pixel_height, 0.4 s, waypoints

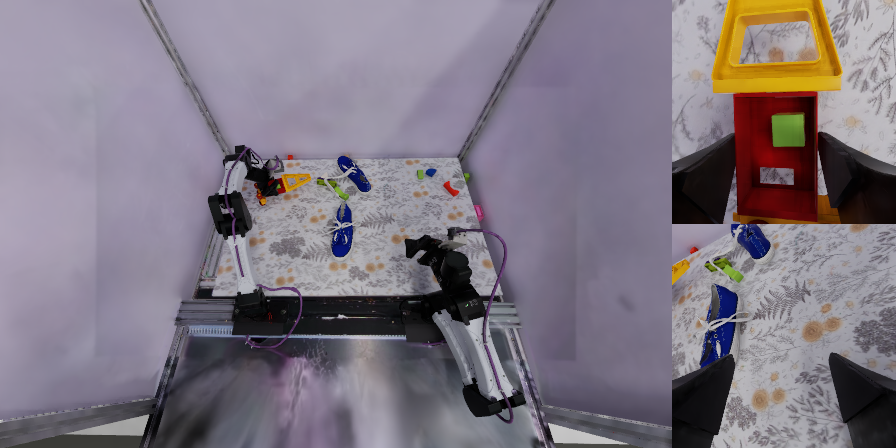R 262 766 366, -14 27 95, 90 44 0, 84. L -294 875 707, 61 73 30, 32 12 -94, 67. Camera 953, -2 87 50, 100 2 0

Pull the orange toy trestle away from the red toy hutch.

R387233189493472476500 L279205121509476485490
